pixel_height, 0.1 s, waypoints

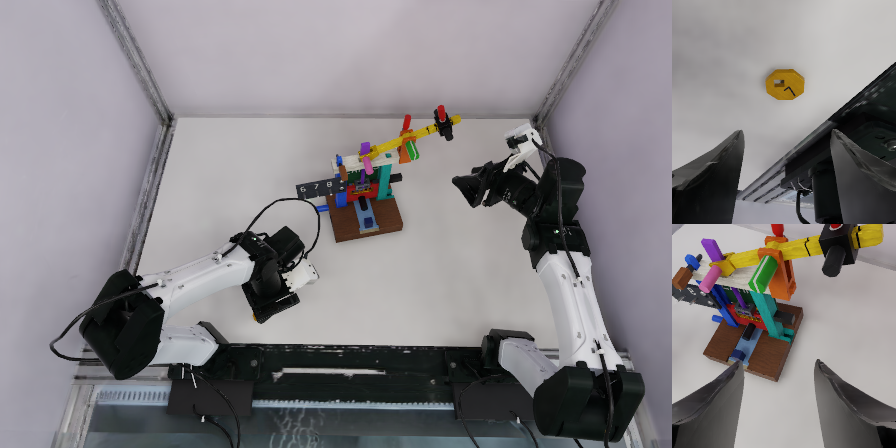R 260 691 504, -56 19 81, 83 15 54, 50. L -184 926 310, 0 100 0, 46 0 -89, 61. Camera 990, -1 87 49, 100 1 0

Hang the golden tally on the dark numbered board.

R470168322507501499501 L259305064500500500499
